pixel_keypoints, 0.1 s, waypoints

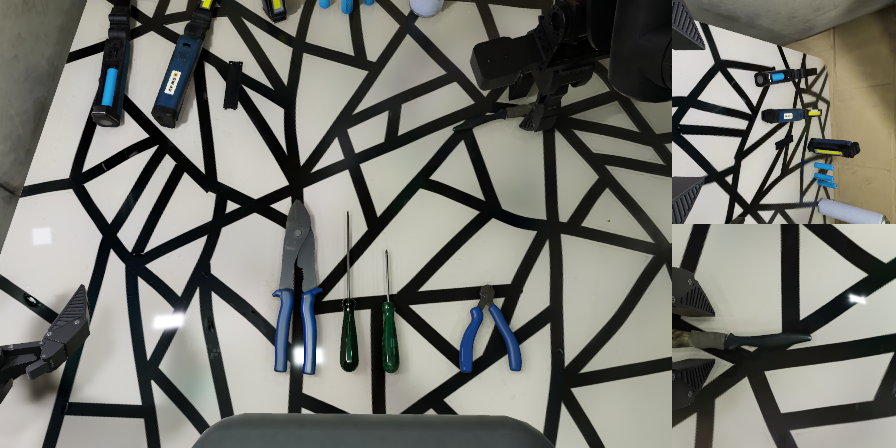R 279 -172 897, 1 25 97, -26 -93 25, 41. L -329 51 687, 22 -63 74, 96 26 -7, 108. Camera 846, -1 -25 -97

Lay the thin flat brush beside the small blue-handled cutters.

R710268507690354507677304506
